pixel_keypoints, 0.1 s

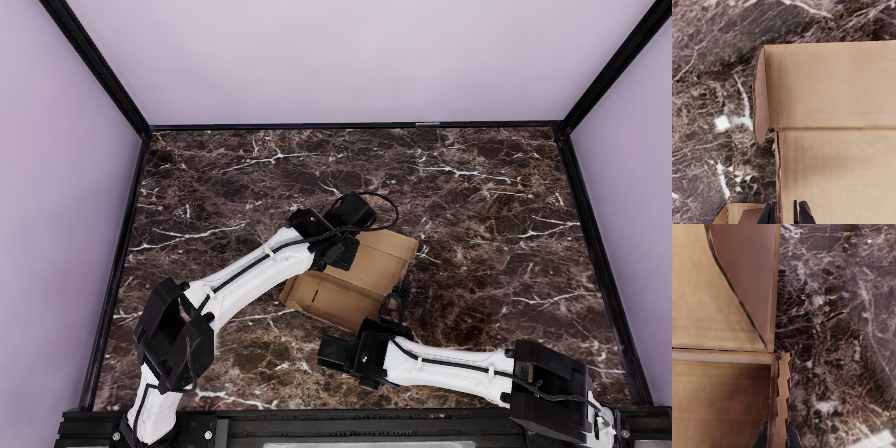R 115 209 862, 26 -20 94, 92 34 -19, 8. L -6 53 872, 7 11 99, 93 36 -11, 8. Camera 908, -1 -42 -91

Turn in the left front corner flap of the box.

R545688499548643499558649500 L493532500507543499487531501
